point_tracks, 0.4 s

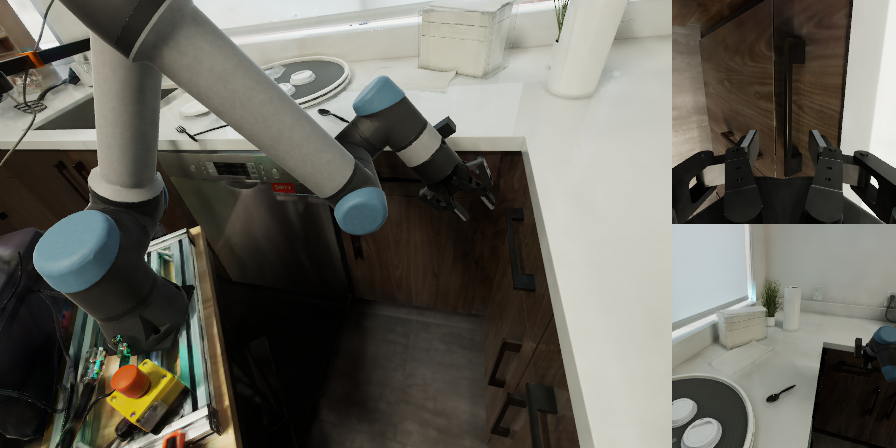R 267 -33 634, 71 61 33, 64 -39 -66, 45. Camera 420, -16 -72 -67
0: (436.4, 165.0, 0.594)
1: (459.6, 213.8, 0.656)
2: (490.6, 199.6, 0.613)

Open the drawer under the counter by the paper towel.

0: (441.3, 179.2, 0.614)
1: (472.9, 221.9, 0.662)
2: (493.9, 211.0, 0.630)
